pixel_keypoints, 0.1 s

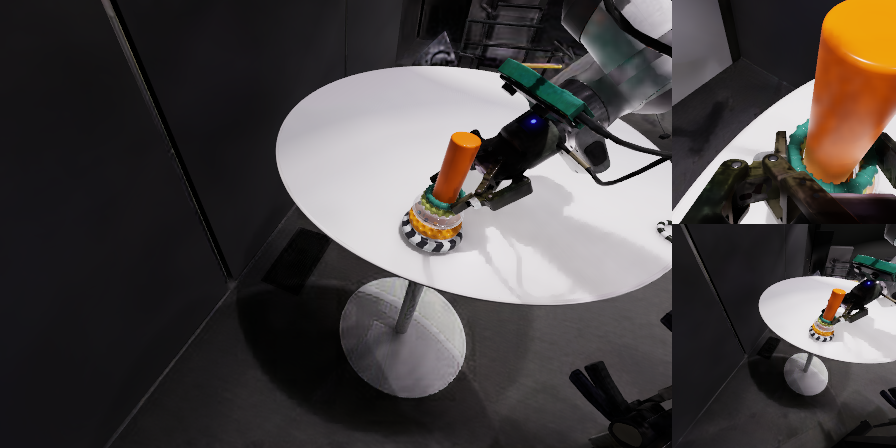R 173 -48 511, -80 54 27, -24 -70 68, 65. Camera 431, 0 -69 -73

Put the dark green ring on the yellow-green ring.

R680388499615470529601443475
